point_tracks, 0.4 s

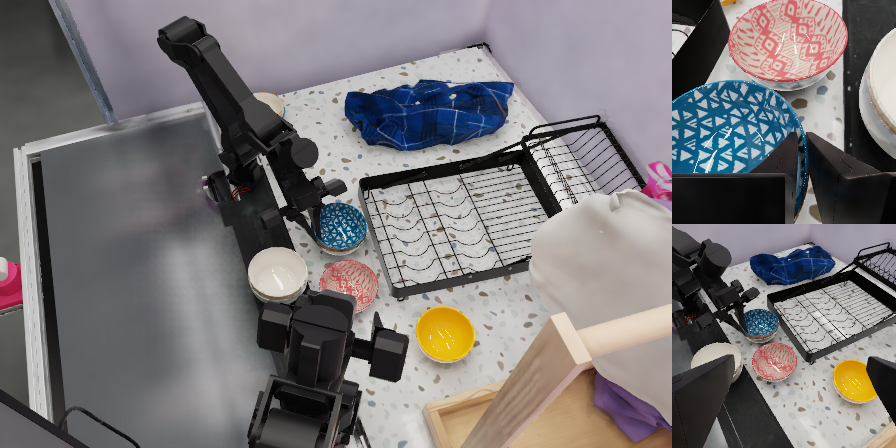R 10 120 774, 23 -40 89, 97 21 -15, 83. L -41 24 1176, 39 89 22, -88 43 -20, 4. Camera 1065, 0 -56 -83
0: (321.6, 367.3, 0.667)
1: (307.2, 303.3, 0.782)
2: (380.4, 321.0, 0.766)
10: (292.7, 182.6, 1.150)
11: (311.1, 237.9, 1.174)
12: (321.3, 232.9, 1.179)

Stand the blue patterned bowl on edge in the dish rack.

0: (321.8, 367.2, 0.667)
1: (307.0, 303.2, 0.781)
2: (380.4, 320.8, 0.766)
10: (291.3, 181.2, 1.144)
11: (311.7, 235.9, 1.170)
12: (320.3, 231.6, 1.173)
